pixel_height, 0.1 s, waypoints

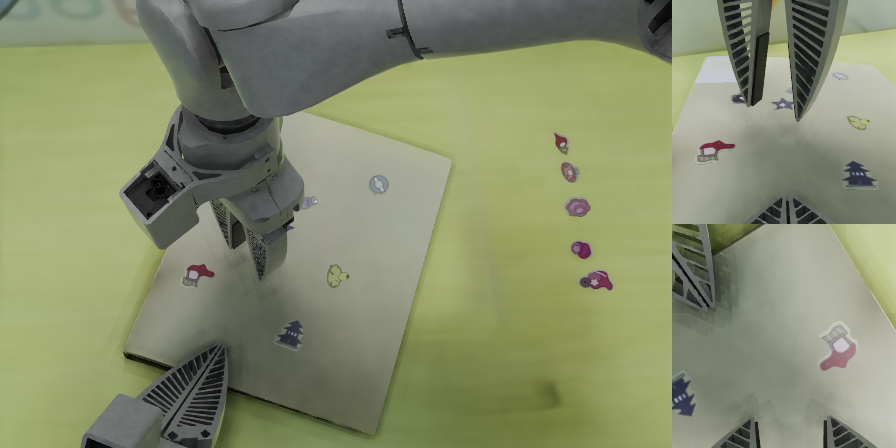R -80 760 420, -1 100 4, -66 -4 75, 36. L -111 790 322, 32 42 85, 94 0 -35, 0. Camera 817, 0 86 51, 100 0 0

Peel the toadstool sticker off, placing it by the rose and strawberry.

R226259051500502500501 L216361027499499500500
